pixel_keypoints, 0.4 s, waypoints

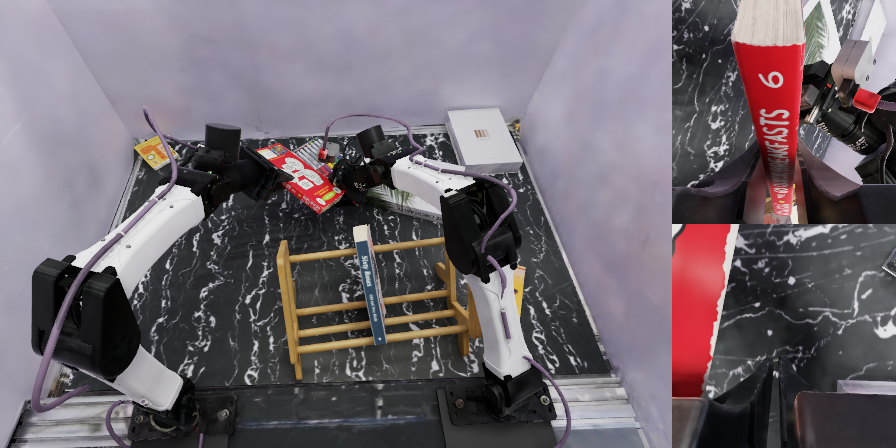R 3 -58 973, -72 21 66, 31 -76 57, 3. L -108 -94 817, 38 -24 89, 51 -75 -42, 17. Camera 830, -2 -56 -83

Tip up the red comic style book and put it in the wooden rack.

R551412462510424471511416464 L418447472449428485443440476
